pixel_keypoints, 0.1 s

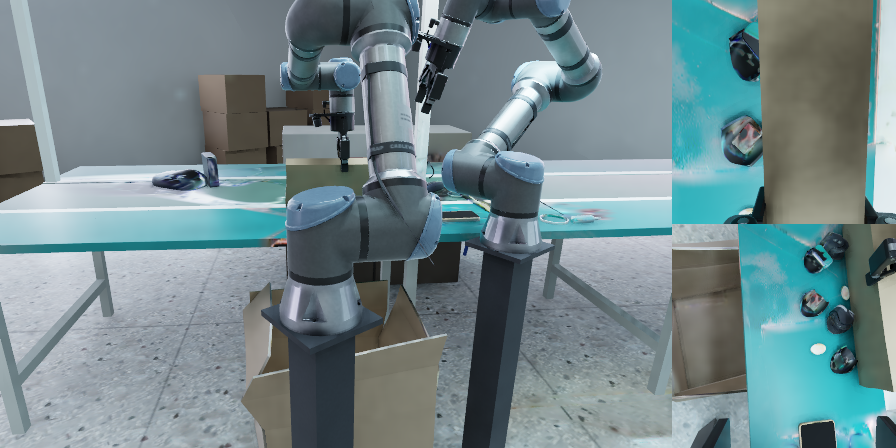R 220 -301 1185, -29 81 50, -2 -53 85, 87. L 24 -177 1445, 3 97 25, -9 -25 97, 50. Camera 432, 1 -95 -31

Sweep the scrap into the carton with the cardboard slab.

R603258500588338497581317503 L506360483507418470509419497
